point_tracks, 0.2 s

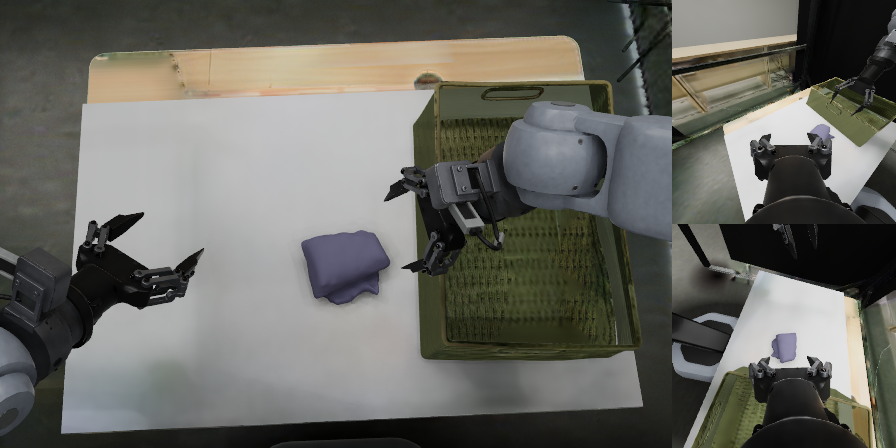R 76 12 977, -46 25 85, -24 -96 15, 88. L -193 12 898, 41 -41 81, 85 49 -18, 86. Camera 1088, 0 -32 -95
0: (451.1, 208.0, 0.875)
1: (406.6, 274.4, 0.969)
2: (385.5, 192.9, 0.985)
10: (103.4, 283.0, 0.801)
11: (207.8, 256.4, 0.889)
12: (134.0, 212.1, 0.908)

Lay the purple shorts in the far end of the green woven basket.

0: (445.8, 207.1, 0.879)
1: (403.6, 274.1, 0.973)
2: (379.6, 192.8, 0.989)
10: (94.1, 283.7, 0.801)
11: (199.5, 257.9, 0.890)
12: (125.8, 212.6, 0.908)
